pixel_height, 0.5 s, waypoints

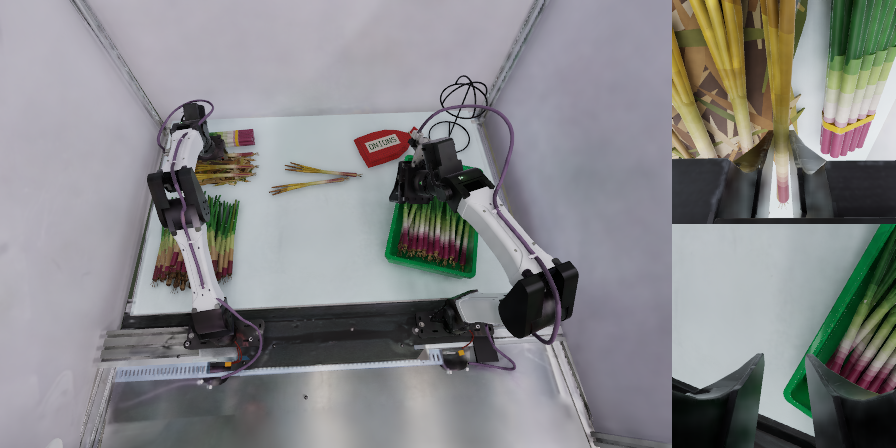R 158 772 475, -40 75 52, 92 34 21, 34. L -383 915 725, -15 90 40, -3 -41 91, 12. Camera 963, -1 89 45, 100 1 0

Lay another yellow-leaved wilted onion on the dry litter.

L221159032497497503498
